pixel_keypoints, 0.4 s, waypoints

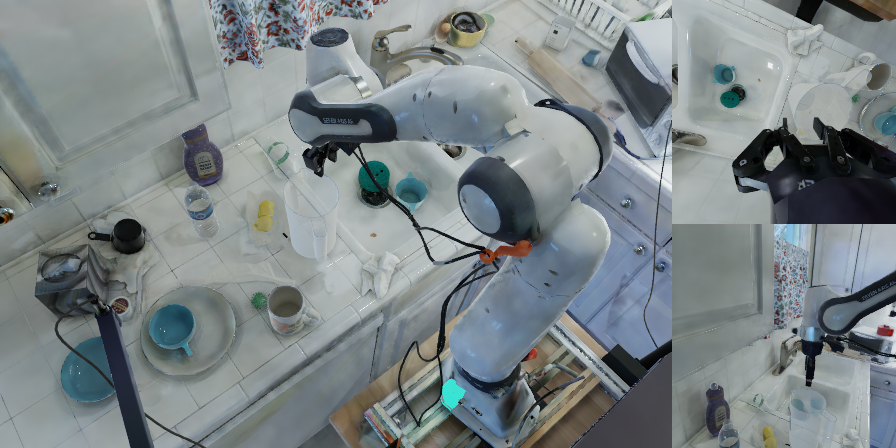R -23 -134 1276, -3 56 83, -56 67 -48, 50. Camera 1461, 0 -53 -85

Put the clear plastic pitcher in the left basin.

R491388543
